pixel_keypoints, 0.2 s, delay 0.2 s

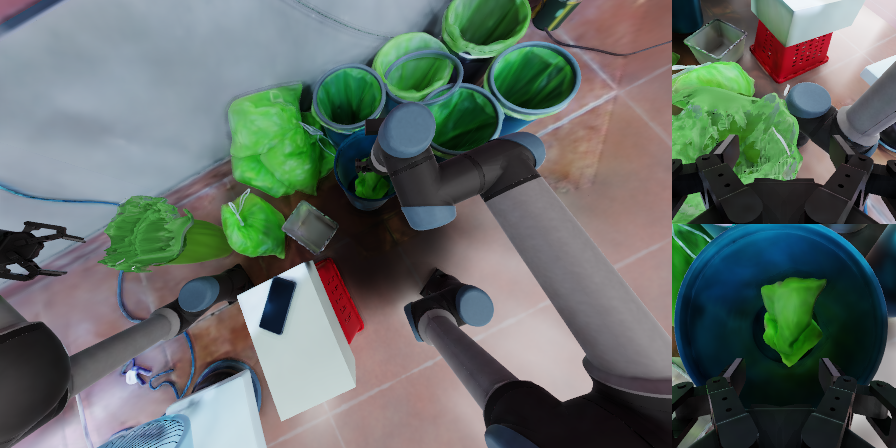R 123 -164 563, 6 -9 99, 100 -5 -7, 65. L -725 89 514, 74 34 59, -19 93 -30, 80. Camera 895, -11 -14 -98

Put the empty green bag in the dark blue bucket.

R549399476529417480554414481 L159530500227574503247524498
